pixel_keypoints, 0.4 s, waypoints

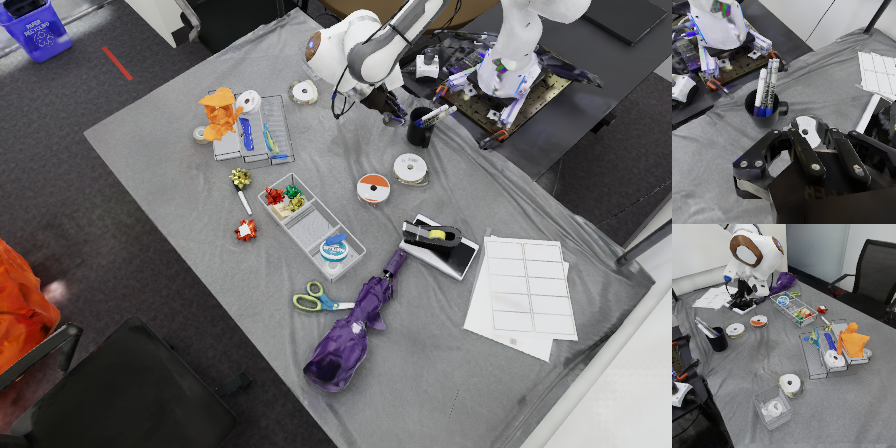R 186 -291 1183, 70 31 65, 8 86 -50, 33. Camera 1129, 0 -45 -89

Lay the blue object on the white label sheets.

R527383454537405480544424486
